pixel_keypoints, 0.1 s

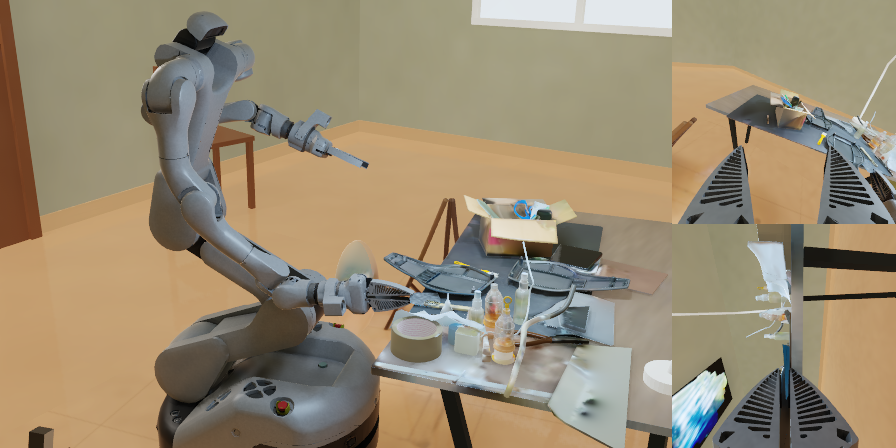R 182 182 1894, 92 -1 -39, 13 95 29, 11. L 79 -181 2290, 89 43 -15, -19 5 -98, 119. Base. Camera 824, 0 -94 -34

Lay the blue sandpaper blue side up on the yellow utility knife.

R528606500571601500573614499 L491387500 B500500500
